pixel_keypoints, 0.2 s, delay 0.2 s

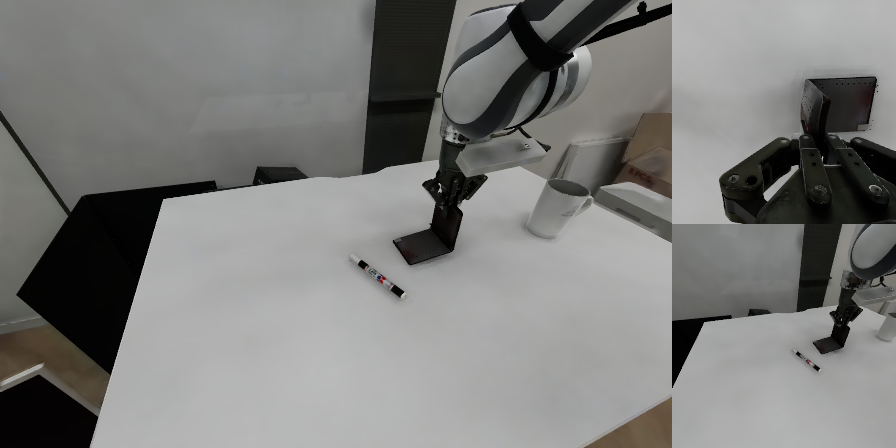R 242 -26 585, 8 78 62, -96 22 -15, 10. Camera 427, 2 -79 -61

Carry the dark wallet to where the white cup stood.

R623404505614479503607482506
